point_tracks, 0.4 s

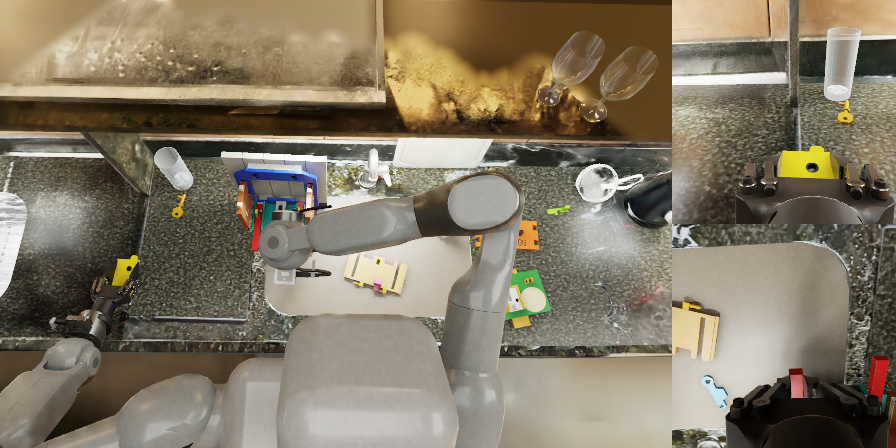R -95 57 1129, 0 7 100, -100 -4 0, 16. L -535 104 1168, 3 -67 74, 100 4 -1, 55. Camera 1217, 1 -33 -94
0: (292.9, 245.9, 1.009)
1: (304.7, 247.2, 1.129)
2: (290.3, 246.7, 1.129)
10: (107.8, 302.0, 1.079)
11: (141.4, 265.4, 1.168)
12: (112.3, 264.1, 1.169)

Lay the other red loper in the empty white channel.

0: (293.2, 246.0, 1.017)
1: (301.6, 247.2, 1.136)
2: (293.6, 246.8, 1.136)
10: (107.8, 302.1, 1.079)
11: (138.9, 265.4, 1.168)
12: (114.7, 264.3, 1.169)
